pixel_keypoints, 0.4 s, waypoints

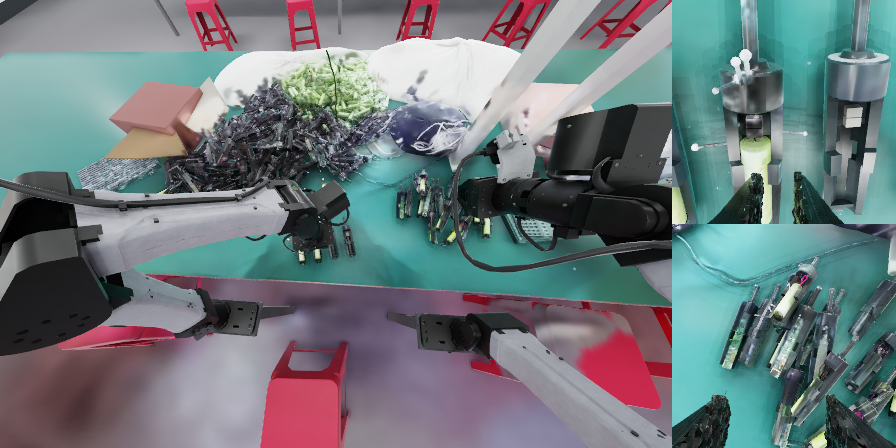R 279 -69 397, -7 -26 96, 99 -17 3, 46. L -50 57 545, 9 36 93, 99 -16 -4, 16. Camera 563, -3 -39 -92

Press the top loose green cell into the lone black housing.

R691462501617455501644447500 L475417592490454572476451580
